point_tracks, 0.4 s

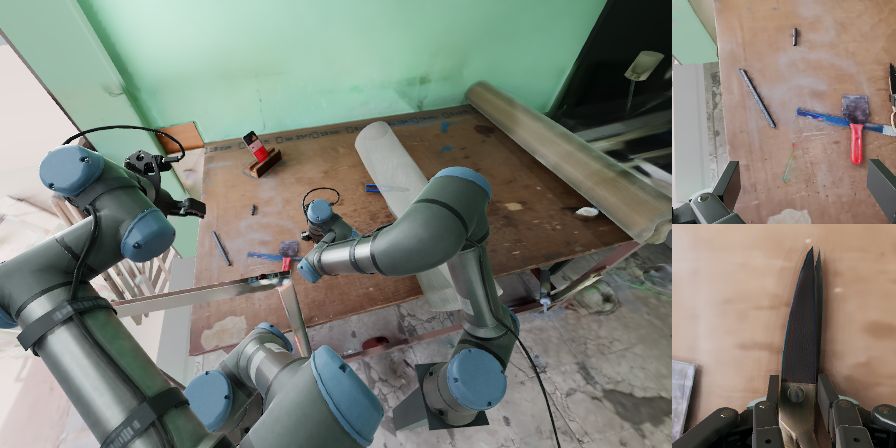R -77 62 1131, -9 33 94, 98 -16 15, 29. L -384 -18 696, 0 19 98, 99 -10 2, 88. Camera 923, -3 -64 -77
0: (318.3, 229.9, 1.018)
1: (311.5, 240.0, 1.127)
2: (323.4, 238.0, 1.134)
10: (154.6, 204.4, 0.578)
11: (206.3, 214.7, 0.697)
12: (163.7, 218.9, 0.695)

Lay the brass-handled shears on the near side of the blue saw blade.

0: (318.2, 228.8, 1.014)
1: (315.0, 238.4, 1.125)
2: (319.8, 237.6, 1.128)
